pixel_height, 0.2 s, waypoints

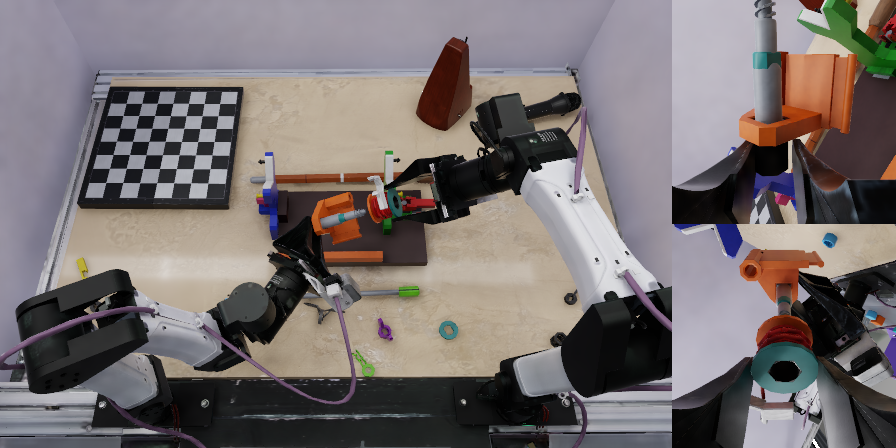R 88 710 421, -72 68 12, 26 42 -87, 46. L -47 786 415, 56 -7 83, 48 84 -25, 25. Camera 957, -1 88 48, 100 1 0

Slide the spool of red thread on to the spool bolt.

R396203242499500500488 L312229172500500500488
